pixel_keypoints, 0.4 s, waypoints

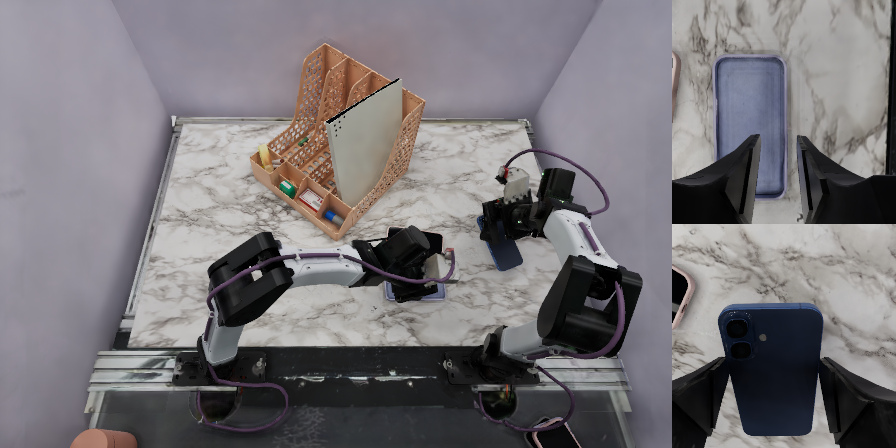R 400 13 993, -24 -6 97, 93 -30 21, 71. L 194 154 941, 72 34 61, 1 87 -49, 29. Camera 958, 1 -50 -87

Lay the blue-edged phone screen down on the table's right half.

R684519523643542520666521519 L549582510583613511581589507
